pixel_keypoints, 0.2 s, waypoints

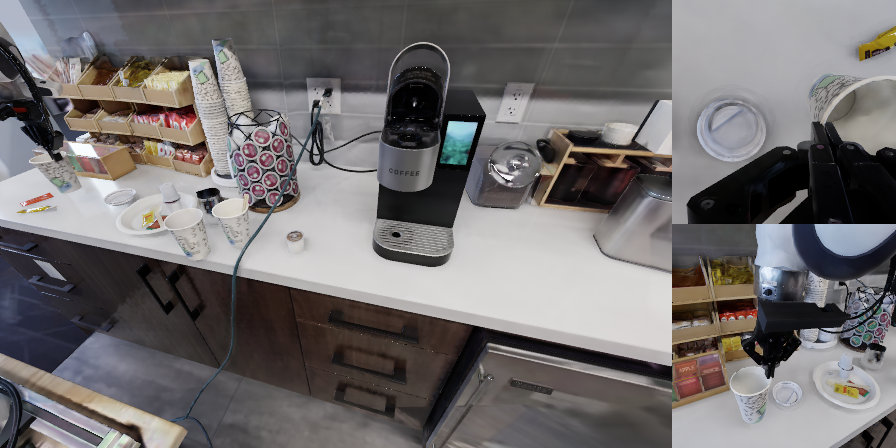R -837 -202 816, -8 78 62, -95 -26 20, 4. Camera 495, -3 -79 -61

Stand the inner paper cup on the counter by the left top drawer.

R204352534231411535227409532
